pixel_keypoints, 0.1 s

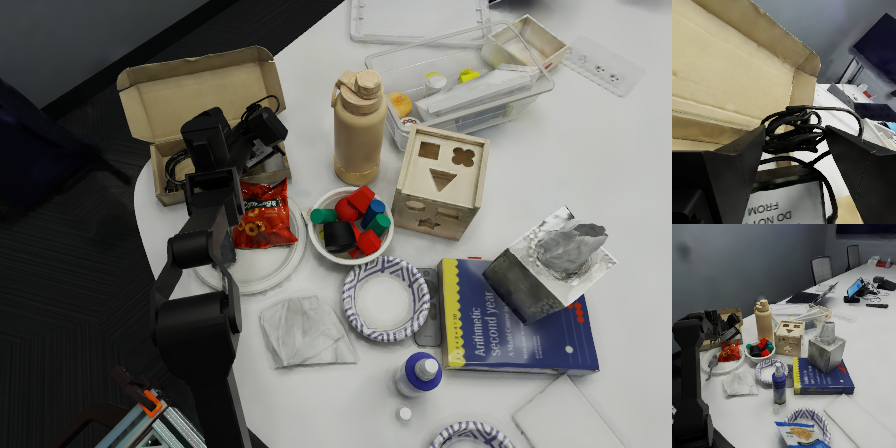R -161 -195 819, 17 -72 67, 82 -28 -50, 51. Camera 761, 0 -43 -90

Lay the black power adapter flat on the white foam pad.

R395403497411350485421341510
